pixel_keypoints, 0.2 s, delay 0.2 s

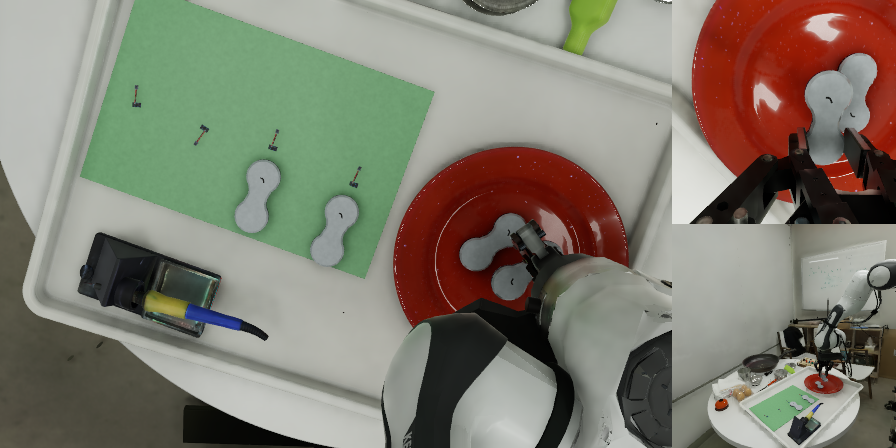R 206 40 799, 3 -17 98, -60 -79 -12, 34. Camera 855, -3 15 -99

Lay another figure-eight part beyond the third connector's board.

R624525445615505451601481457
